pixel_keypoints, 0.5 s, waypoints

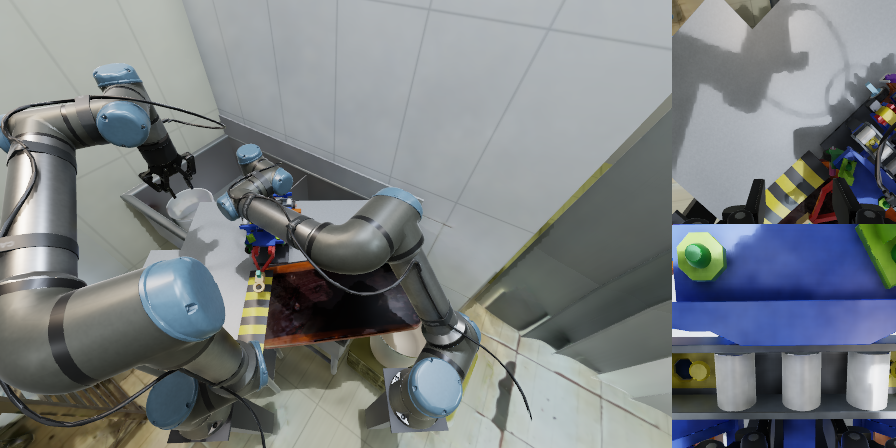R -270 -25 1055, -2 63 77, -100 2 -4, 36. L -450 -99 771, -2 64 77, 66 -57 49, 48. Camera 951, 2 -63 -77

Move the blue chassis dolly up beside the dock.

R427459502436491502431492503 L327398500358439503333459497
